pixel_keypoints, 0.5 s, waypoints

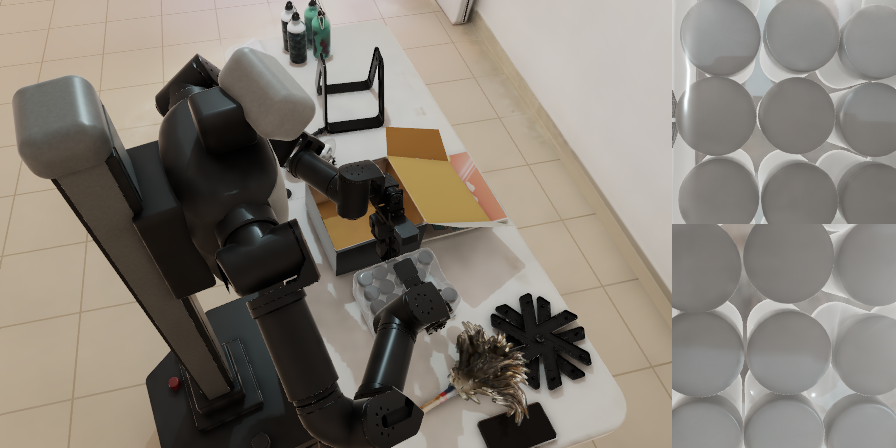R 223 259 1273, 11 33 94, 90 -43 5, 92. L 145 101 1365, 9 75 66, -92 31 -23, 0. Camera 1242, 0 -59 -81

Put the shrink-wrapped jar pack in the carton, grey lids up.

R585629495563652496598625497 L552506485550557485556553485
